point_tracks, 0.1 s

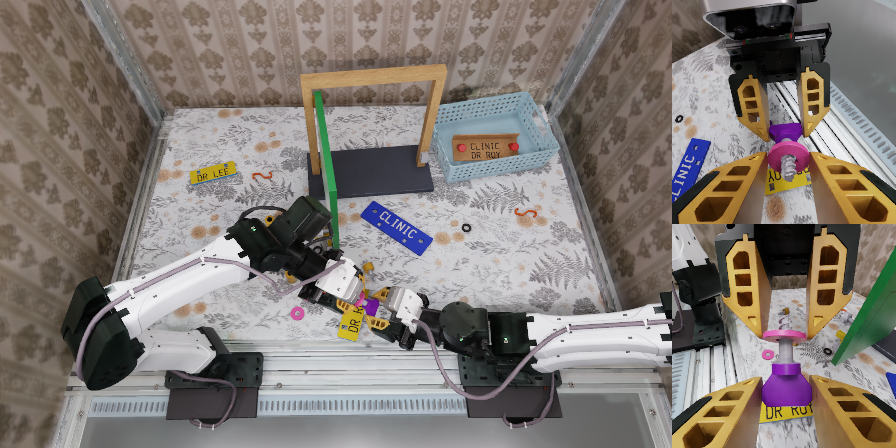R 73 159 815, -86 -21 46, 39 -86 34, 33. L 34 135 797, 74 55 39, -47 84 -28, 31. Camera 950, -3 -49 -87
0: (436.0, 328.8, 0.760)
1: (369.3, 321.5, 0.806)
2: (379.5, 295.4, 0.824)
10: (304.2, 263.8, 0.751)
11: (347.8, 309.3, 0.790)
12: (360.5, 284.8, 0.804)

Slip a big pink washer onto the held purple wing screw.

0: (436.0, 328.8, 0.760)
1: (372.6, 313.2, 0.812)
2: (376.4, 303.4, 0.819)
10: (307.4, 265.3, 0.753)
11: (354.7, 302.9, 0.797)
12: (359.6, 293.4, 0.803)
